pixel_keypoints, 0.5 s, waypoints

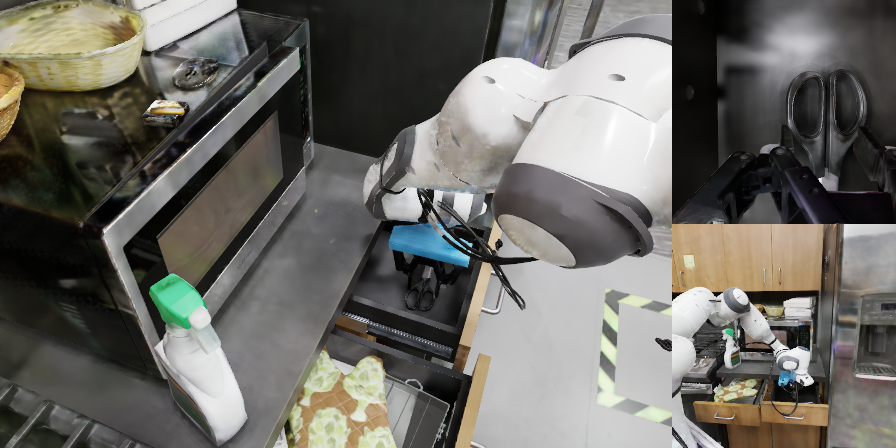R 172 125 1047, -3 83 56, -93 -23 29, 50. Camera 694, 0 -71 -70

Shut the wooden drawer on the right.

R592519499602601499563583501
